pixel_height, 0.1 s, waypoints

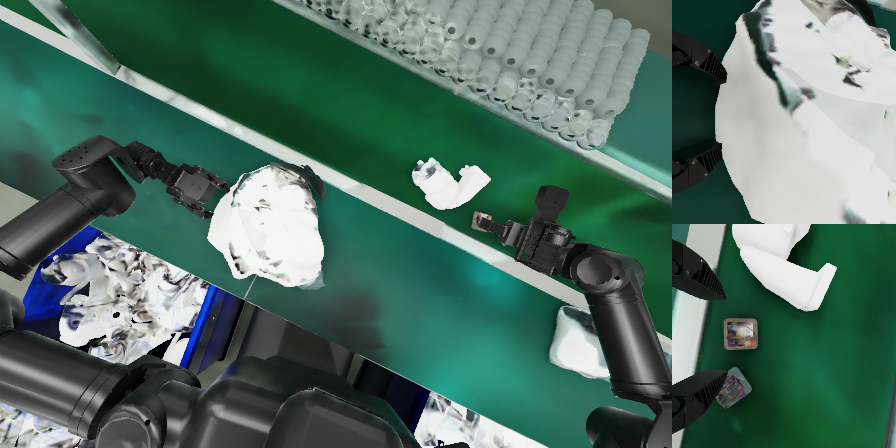R 511 796 99, 10 94 33, 97 -1 -26, 76. L -238 855 159, 39 90 -20, -47 1 -88, 62. Camera 880, 9 99 12, 100 -9 0

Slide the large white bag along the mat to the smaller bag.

R496226085501501500501 L227207026499500499498
